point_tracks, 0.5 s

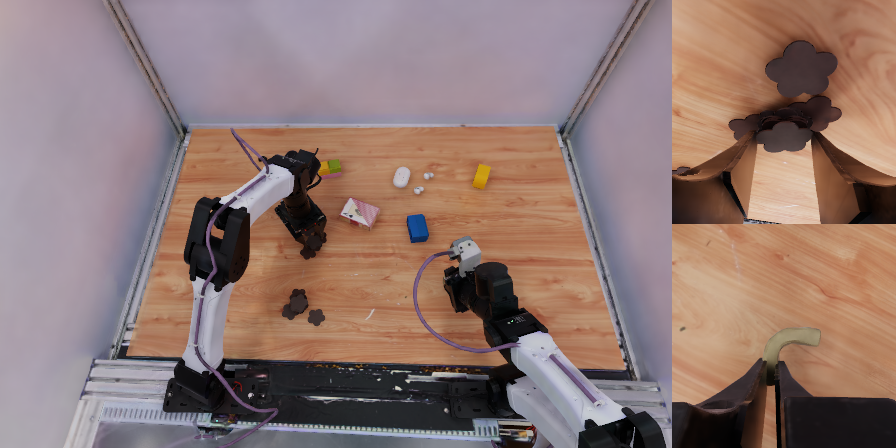R 258 139 968, -30 -32 90, 91 -38 16, 9. L -63 34 1088, 7 49 87, 82 -52 23, 40. Camera 973, -5 -51 -86
0: (481.0, 311.7, 0.860)
1: (443.7, 287.5, 0.966)
2: (454.6, 282.4, 0.971)
10: (304.8, 213.2, 0.984)
11: (321.0, 231.1, 1.095)
12: (301.4, 243.5, 1.081)

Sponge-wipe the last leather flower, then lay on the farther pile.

0: (480.9, 311.8, 0.861)
1: (445.4, 286.8, 0.967)
2: (453.0, 283.2, 0.970)
10: (305.1, 212.2, 0.983)
11: (319.3, 231.9, 1.092)
12: (303.9, 241.6, 1.081)
